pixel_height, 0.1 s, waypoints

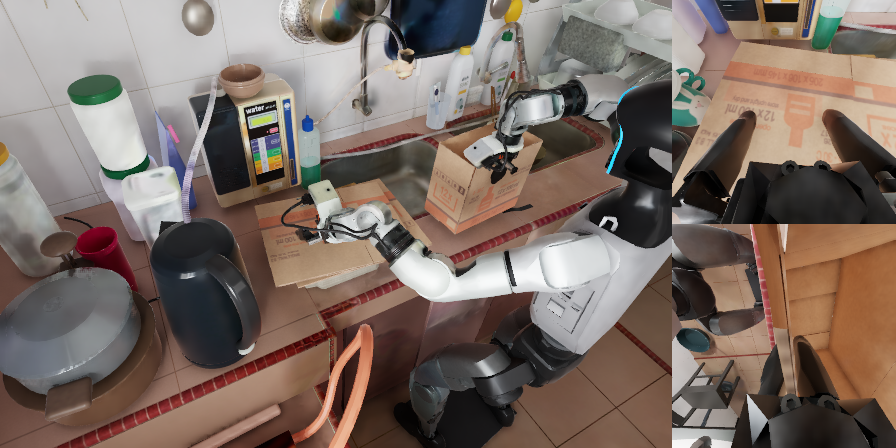R 352 580 753, -4 100 6, -40 -7 91, 5. L -36 628 646, -35 68 64, 88 0 47, 76. Camera 747, 0 69 72, 100 0 0

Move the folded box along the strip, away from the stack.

R528167167502494499495 L319227120500500499499
